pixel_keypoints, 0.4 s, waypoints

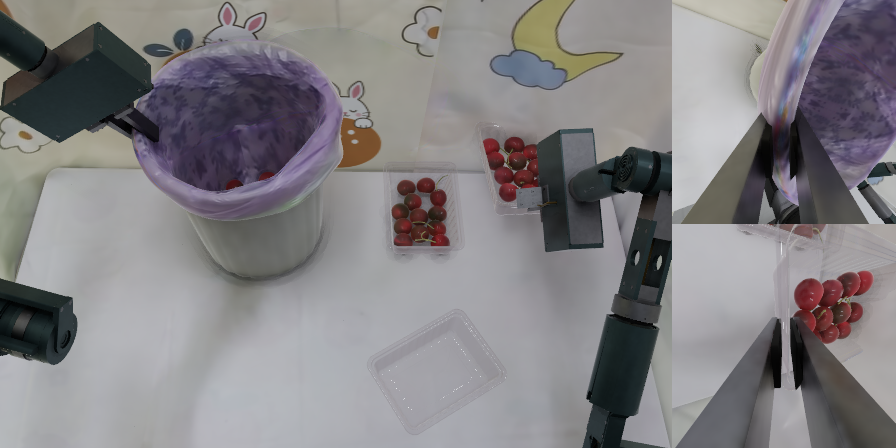R 299 -30 944, -4 9 99, -5 -99 9, 6. L -250 -119 834, 47 37 80, 87 -36 -34, 8. Camera 942, 0 -50 -87

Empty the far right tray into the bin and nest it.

R691471393660500407661475407 L239290499318359501305370499
